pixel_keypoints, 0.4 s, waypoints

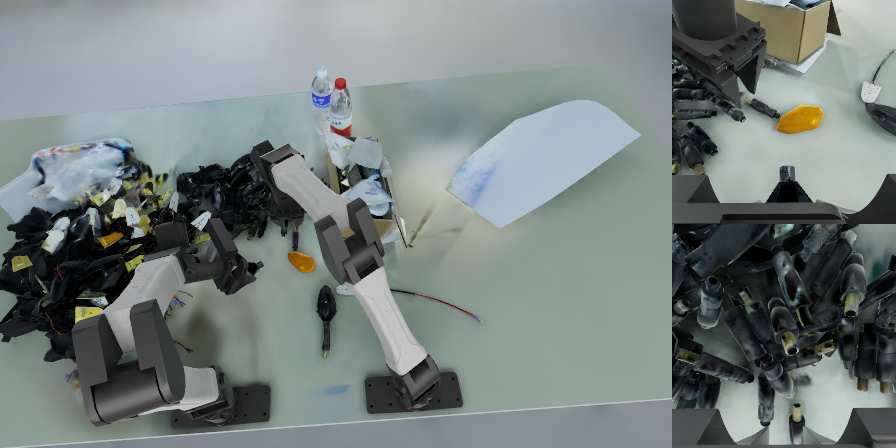R -120 7 948, 0 36 93, 100 -2 1, 31. L -214 113 866, 69 -7 72, 54 70 -46, 48. Camera 844, -2 -53 -85

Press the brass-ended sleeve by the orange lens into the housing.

R452486520447515515469515514 L363583500416585503406557498
